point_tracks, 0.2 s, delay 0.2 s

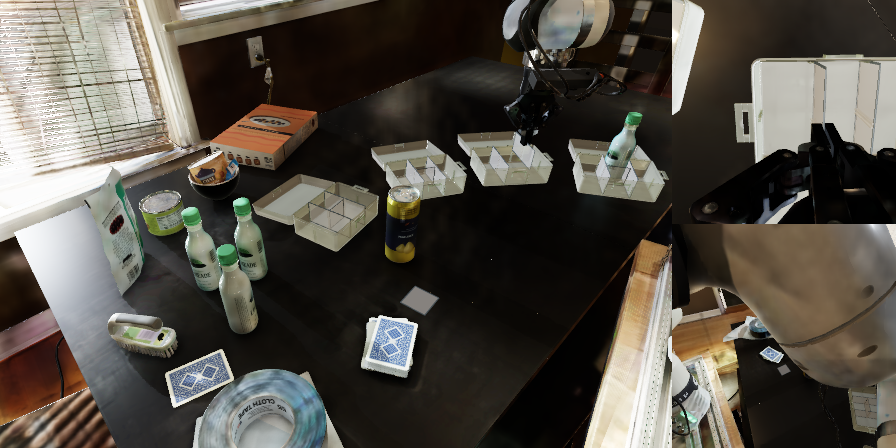R 450 -200 992, 3 83 56, -100 5 -2, 5. Camera 546, -3 -80 -60
0: (538.3, 88.3, 0.925)
1: (531.3, 139.3, 0.992)
2: (520.9, 139.7, 0.992)

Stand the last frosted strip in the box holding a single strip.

0: (537.7, 90.5, 0.928)
1: (530.0, 141.2, 0.995)
2: (521.5, 141.6, 0.995)
